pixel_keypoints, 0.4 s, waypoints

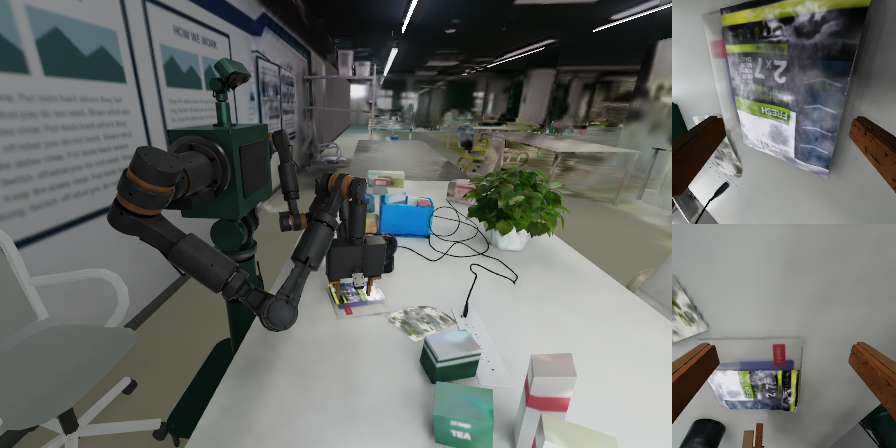R 45 175 836, -2 91 42, -98 6 -19, 72. L 52 151 1050, 12 98 -16, -18 18 97, 72. Camera 567, 0 -94 -34

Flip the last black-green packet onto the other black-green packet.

R529557625543607617510613617 L512515500513571496520569505
